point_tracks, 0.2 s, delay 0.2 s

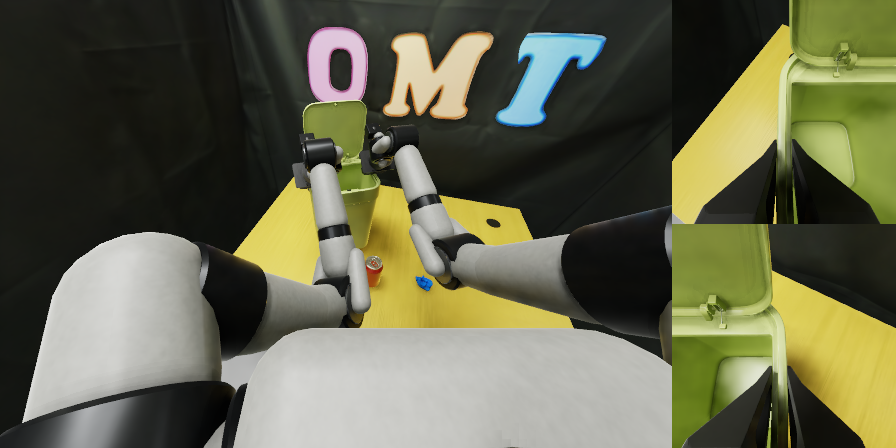R 109 -191 720, -17 -1 99, 97 -17 17, 13. L -79 -138 666, -18 0 98, 97 -17 18, 13. Base. Camera 692, 1 -70 -72
0: (381.6, 157.1, 0.602)
1: (363.5, 168.4, 0.717)
2: (372.6, 167.2, 0.723)
10: (313.7, 170.7, 0.547)
11: (315.9, 179.5, 0.668)
12: (305.6, 180.9, 0.663)
base: (0.000, 0.000, 0.000)

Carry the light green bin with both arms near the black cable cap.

0: (382.3, 154.2, 0.596)
1: (365.9, 165.4, 0.713)
2: (371.5, 164.6, 0.716)
10: (314.1, 167.9, 0.542)
11: (314.2, 177.2, 0.662)
12: (307.8, 178.0, 0.658)
